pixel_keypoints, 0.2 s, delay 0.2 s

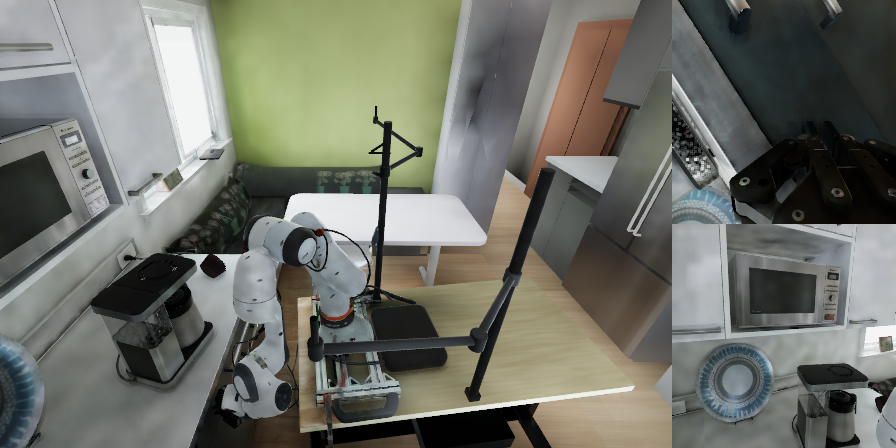R -392 611 1060, -73 41 54, 42 90 -11, 14. Camera 976, 0 -87 -50

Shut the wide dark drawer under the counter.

R395772504372769505377787504
